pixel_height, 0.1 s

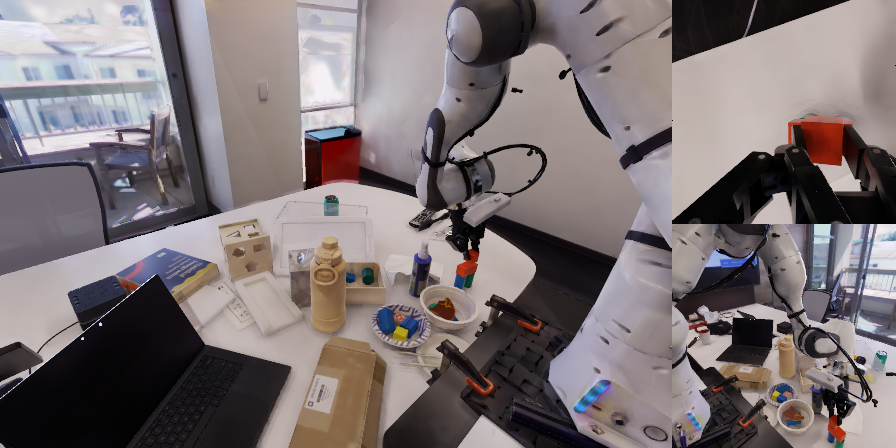R 407 530 808, 35 93 -8, -83 28 -48, 32. Camera 667, 1 48 88, 100 -1 0

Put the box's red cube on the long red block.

R469255123503499501468
